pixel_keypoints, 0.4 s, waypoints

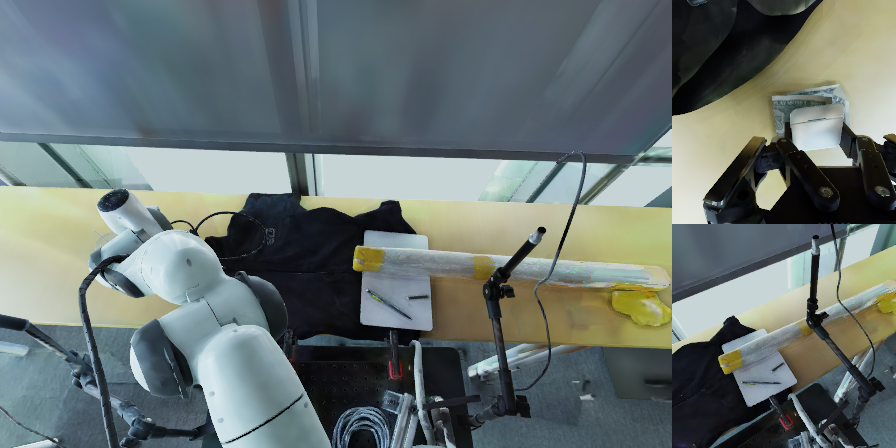R -488 125 1078, -2 52 86, -56 70 -44, 52. Camera 1029, 0 -50 -87

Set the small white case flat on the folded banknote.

R323534512344555503336568520
